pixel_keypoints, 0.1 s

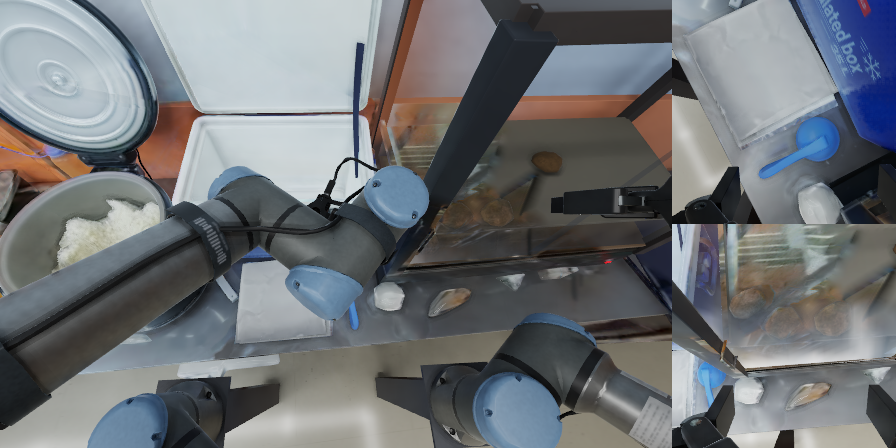R 345 -25 395, -7 -2 100, 100 1 7, 88. L 5 72 613, -22 34 91, 35 -84 41, 88. Camera 942, 3 -47 -88

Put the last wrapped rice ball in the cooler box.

L527597475523576481500644480
